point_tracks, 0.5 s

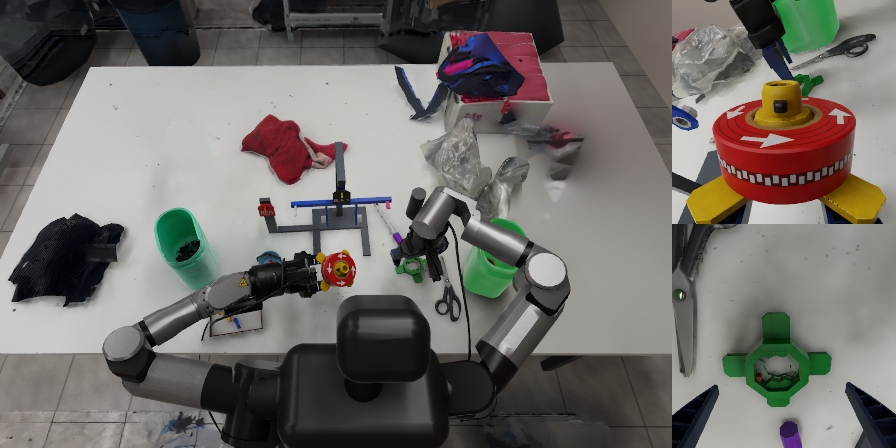R 234 104 1210, 0 50 87, -97 22 -13, 102. L -8 128 1124, 90 -9 44, 15 98 -11, 44. Camera 1157, -1 -51 -86
0: (422.0, 240.3, 1.106)
1: (433.8, 254.2, 1.218)
2: (395.2, 263.8, 1.203)
10: (292.0, 276.7, 1.072)
11: (334.7, 281.9, 1.121)
12: (331.3, 259.0, 1.128)

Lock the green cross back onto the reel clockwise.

0: (422.7, 240.5, 1.108)
1: (434.9, 254.7, 1.219)
2: (396.0, 263.8, 1.205)
10: (292.1, 276.7, 1.072)
11: (334.1, 277.6, 1.122)
12: (331.9, 263.2, 1.126)
